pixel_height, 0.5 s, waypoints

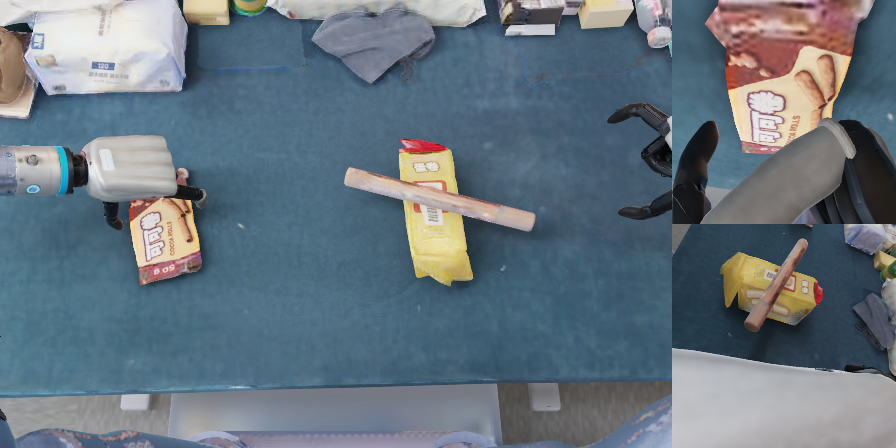R 330 660 357, -73 67 15, -13 -35 93, 97, tips -35 78 130, -50 160 130, -43 84 83, -61 79 77, -73 80 61. L -238 802 362, 8 94 -33, 95 2 30, 99, tips 21 74 137, 30 162 139, 29 76 82, 46 81 73, 59 83 56. Camera 849, 0 92 40, 100 0 0

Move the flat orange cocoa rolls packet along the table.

L157214046500500500499
